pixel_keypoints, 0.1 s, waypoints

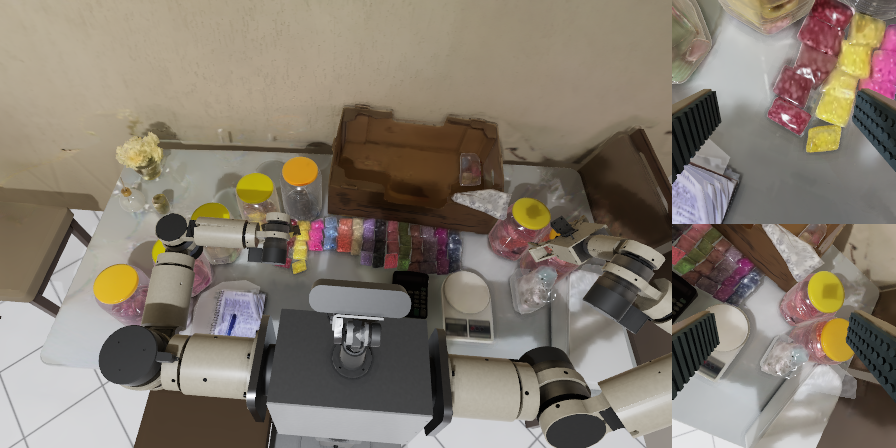R 487 28 954, 3 -6 100, 84 -55 -6, 76. L -186 45 1293, -15 19 97, 95 -23 19, 76. Camera 1280, 2 -52 -86

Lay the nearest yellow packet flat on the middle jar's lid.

L465546548477548543448557545
